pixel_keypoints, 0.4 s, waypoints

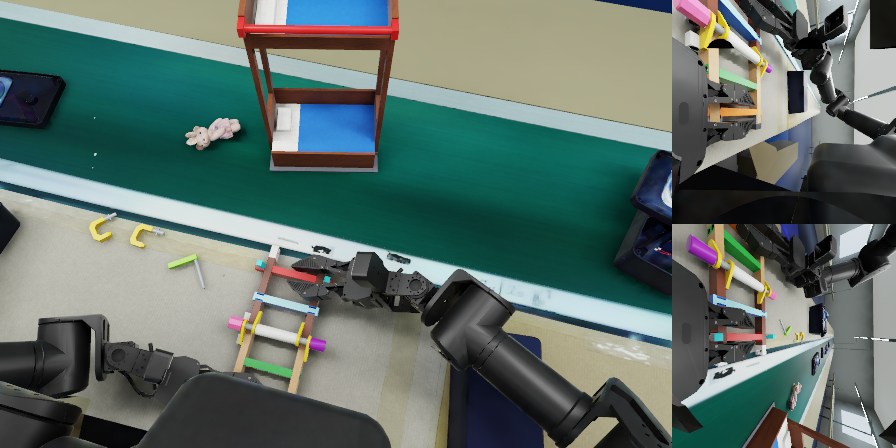R -75 101 880, -87 -3 49, 24 -89 39, 26. L -131 314 790, 92 35 20, -25 89 -38, 26. Camera 881, 0 -39 -92

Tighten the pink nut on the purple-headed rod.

R528602392468614412476571416 L334692423398749444409700450
